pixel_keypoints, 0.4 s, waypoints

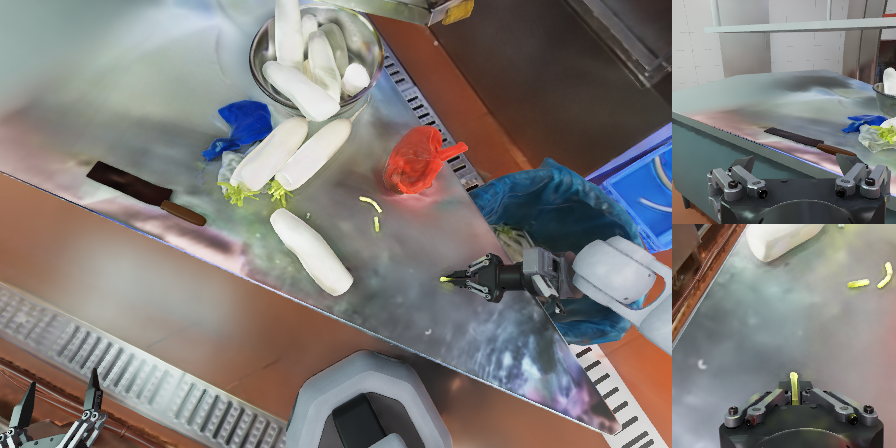R 240 119 752, -59 15 80, 14 -95 29, 7. L -410 232 528, -20 -81 54, 98 -21 5, 90. Camera 770, 0 -30 -95

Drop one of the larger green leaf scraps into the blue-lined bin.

R696569454637575466637561462
